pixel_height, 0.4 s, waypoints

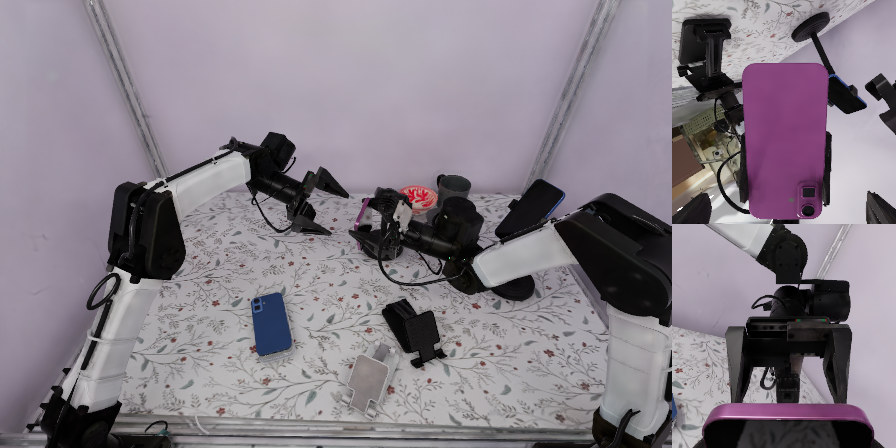R 43 442 544, -91 -8 41, 40 -45 80, 71. L -10 458 582, 90 34 -28, 41 -44 80, 94. Camera 668, -1 64 77, 100 2 0

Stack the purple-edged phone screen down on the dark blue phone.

R362216231501501500485 L360222195499503496501
